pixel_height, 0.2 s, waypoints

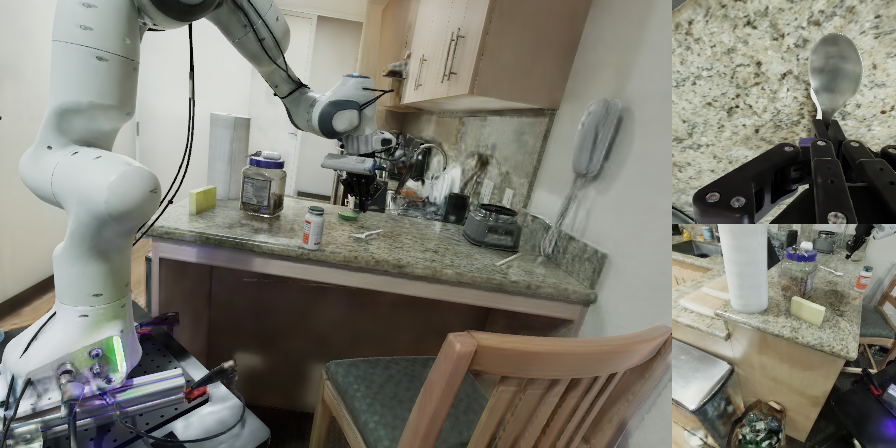R 115 242 1006, 22 95 23, -85 7 53, 6. Camera 345, 4 29 96, 99 -15 0

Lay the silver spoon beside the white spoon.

R380216082501504498494
